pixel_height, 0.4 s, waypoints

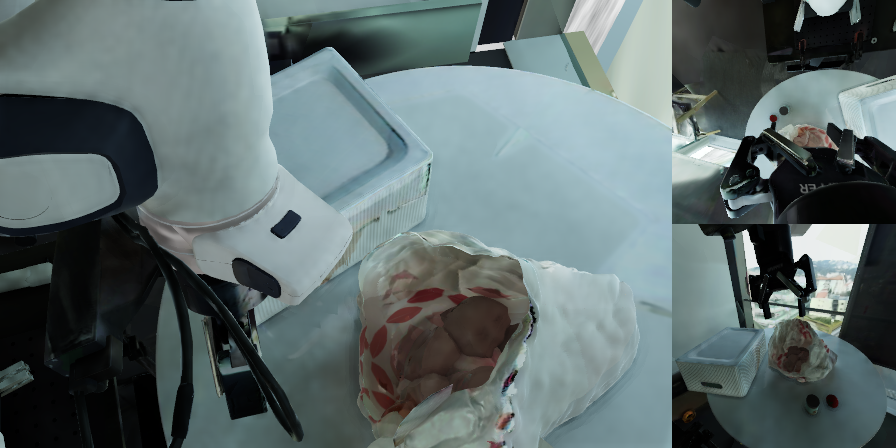R -79 524 170, 0 97 -23, -23 22 95, 88. Camera 890, 0 86 50, 100 0 0

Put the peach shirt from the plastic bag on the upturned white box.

R282345350506506489500
